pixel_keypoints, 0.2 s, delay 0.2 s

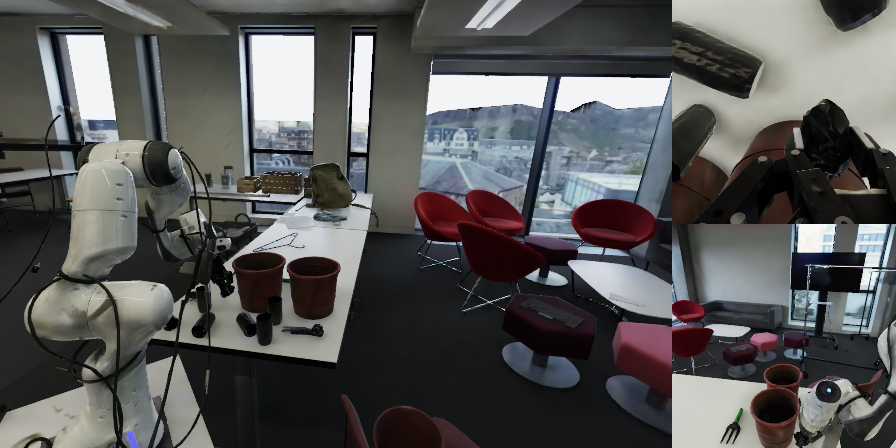R -427 260 1290, 27 88 38, -82 1 57, 37. Camera 735, 3 -96 -28

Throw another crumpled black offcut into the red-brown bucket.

R394563453407604463403604446
